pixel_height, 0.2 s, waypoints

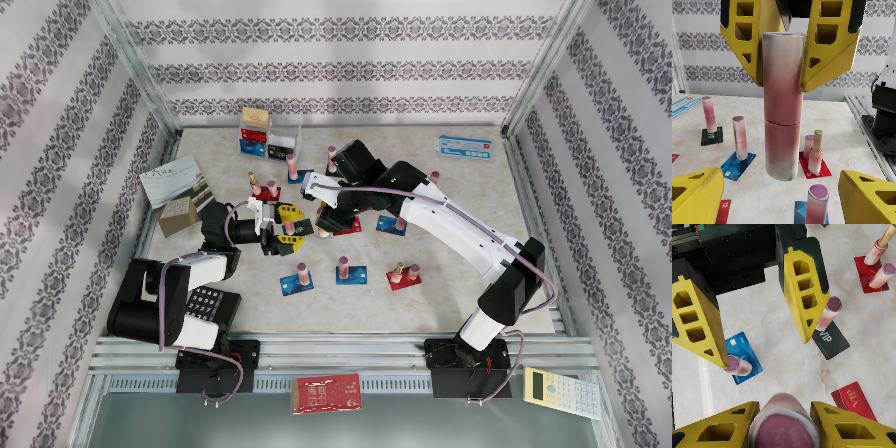R -42 704 422, -62 77 15, 23 -1 97, 24. L -95 749 419, 100 0 8, 8 -1 -100, 57. Camera 957, -1 87 50, 100 2 0

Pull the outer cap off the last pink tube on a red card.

R322216251500500500476 L302227207499500500501
